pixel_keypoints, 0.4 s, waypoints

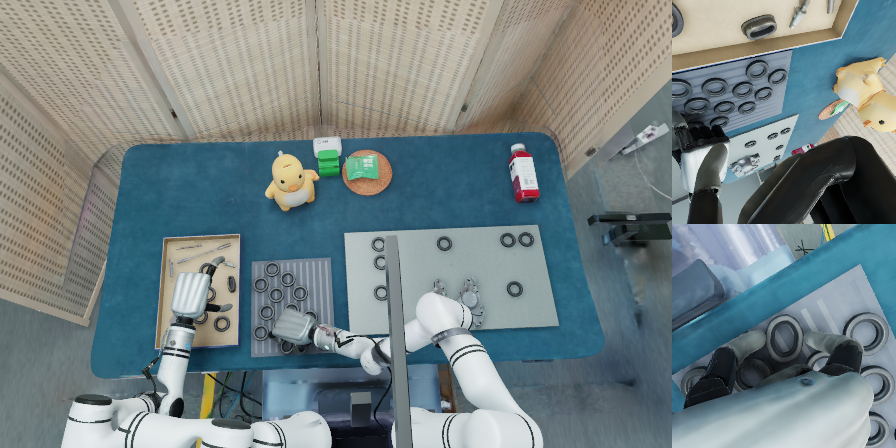R -130 327 1296, -12 56 82, -89 -43 16, 37, tips 23 97 117, 18 128 142, -2 80 88, -16 86 79, -35 85 78. L -283 147 1190, 59 -15 79, -16 -98 -7, 102, tips -9 63 143, -4 154 153, 10 74 84, 22 85 73, 39 88 65. Camera 1342, 0 -36 -93

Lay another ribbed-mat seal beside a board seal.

R453650471459682474443670473 L347607500383550500391625500
